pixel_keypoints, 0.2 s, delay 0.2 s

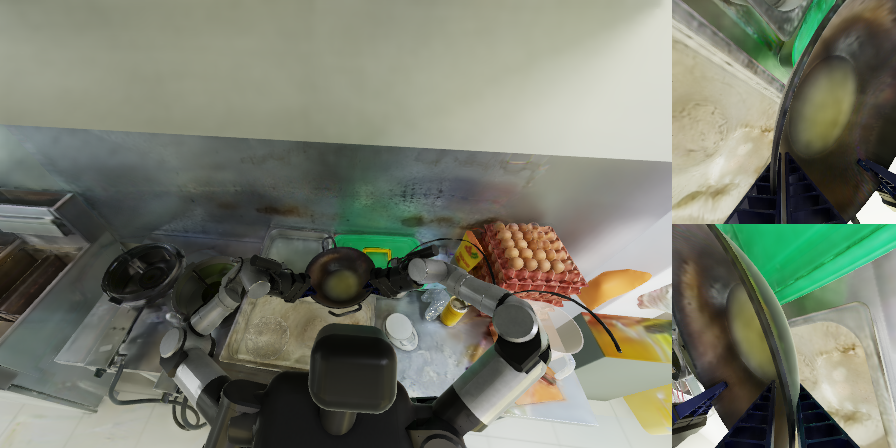R 112 238 992, -55 32 77, 67 72 18, 18. L -81 255 1007, 58 32 74, 63 -75 -17, 6. Camera 1144, 0 -68 -73

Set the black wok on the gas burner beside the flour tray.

R553590500525589498535605502 L456595500480599501477604499
